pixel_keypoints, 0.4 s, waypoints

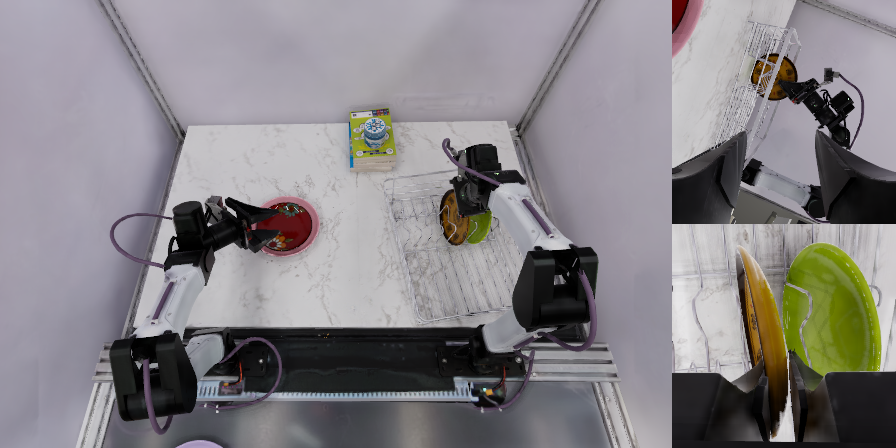R 333 -33 973, 8 3 100, 98 -16 -8, 10. L -151 -5 890, 70 -40 59, 6 -79 -61, 56. Camera 955, -3 -49 -87

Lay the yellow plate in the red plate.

R645468476627475479634473480 L395522480439469473441504471
